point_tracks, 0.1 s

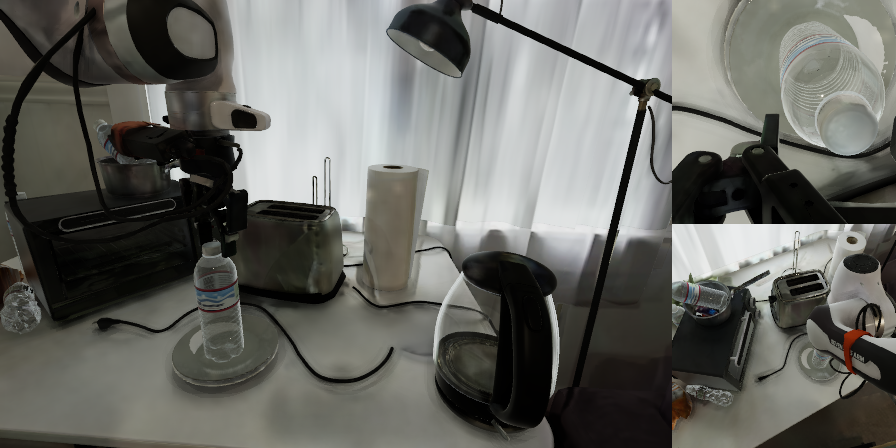R -180 33 516, -2 95 33, -76 -22 61, 61. Camera 403, 2 -95 -33
0: (208.8, 166.5, 0.477)
1: (232.6, 252.9, 0.491)
2: (203.2, 239.0, 0.540)

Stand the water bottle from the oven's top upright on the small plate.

0: (207.5, 153.9, 0.471)
1: (234.4, 242.9, 0.481)
2: (199.6, 227.7, 0.539)
